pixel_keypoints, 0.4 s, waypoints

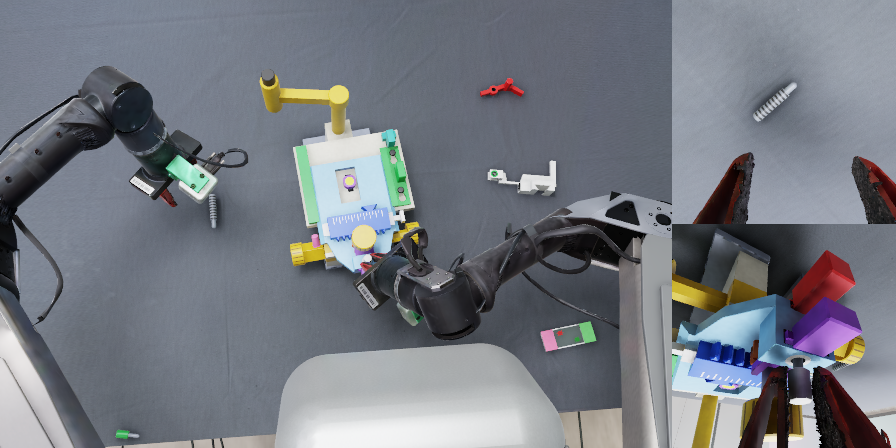R 52 56 903, -36 -15 92, -76 63 -19, 12. L -245 -59 938, 12 43 90, -59 76 -28, 55. Camera 1035, 0 -26 -97

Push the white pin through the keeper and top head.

R569581510540545509527562510 L318384501333470501362422500
